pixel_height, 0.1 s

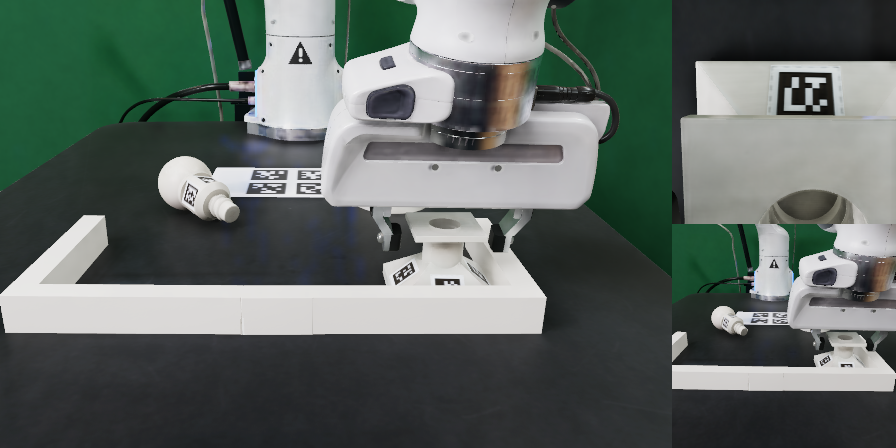R 91 186 481, -2 98 22, 100 1 4, 71. Camera 240, 1 35 94, 100 -2 0

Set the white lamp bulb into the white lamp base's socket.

R446224064500500500501
